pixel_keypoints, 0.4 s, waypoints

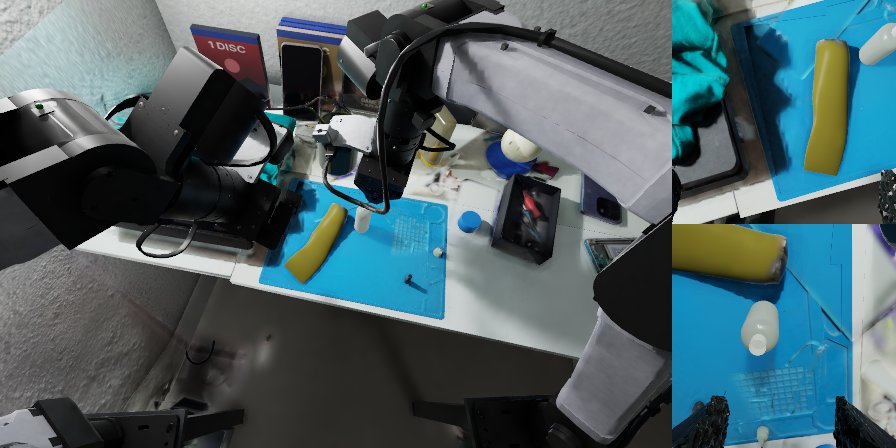R 67 -61 510, -7 42 91, 33 -85 42, 52. L -100 -27 438, 21 3 98, 89 42 -20, 94. Camera 549, 2 -47 -88

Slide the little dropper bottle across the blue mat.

R542374531529479519536427520 L373453500
